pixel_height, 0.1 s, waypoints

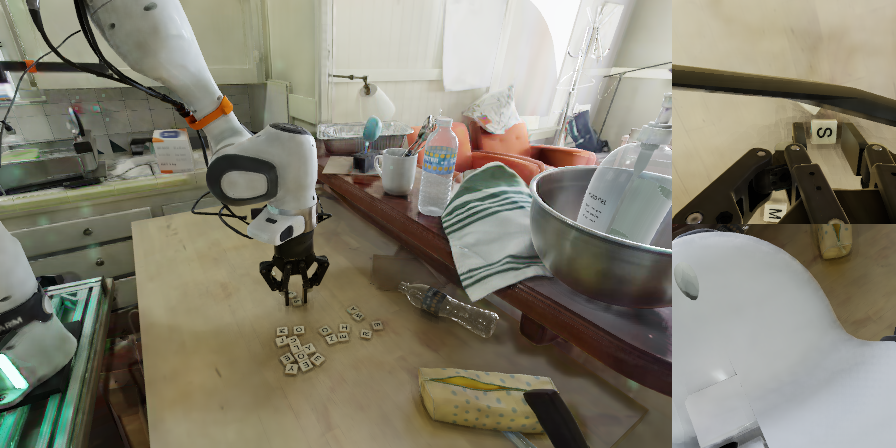R -77 456 562, -1 100 -1, 97 2 22, 33. Camera 472, 1 45 89, 100 -1 0

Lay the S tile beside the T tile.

R297298015501496498499
